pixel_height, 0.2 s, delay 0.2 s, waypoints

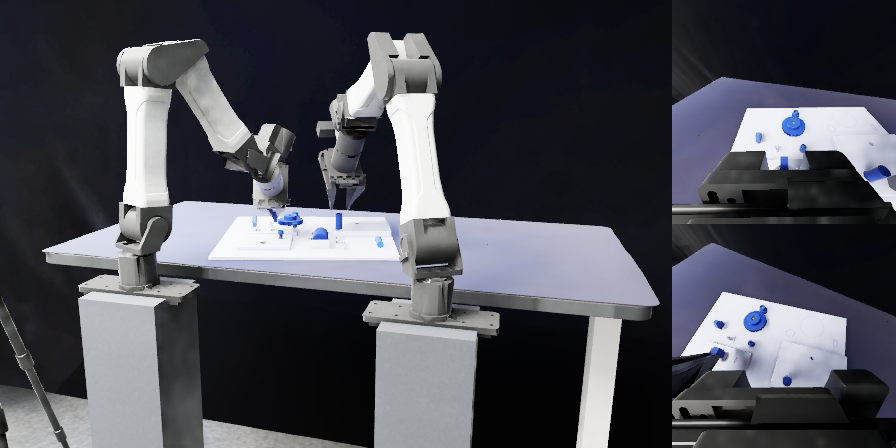R 10 263 1349, -19 75 63, 96 1 27, 36. L -140 286 1363, 1 42 91, 100 0 -1, 9. Camera 343, 0 22 98, 100 0 0

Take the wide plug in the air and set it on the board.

R340196097508500502501 L274213058500500500491
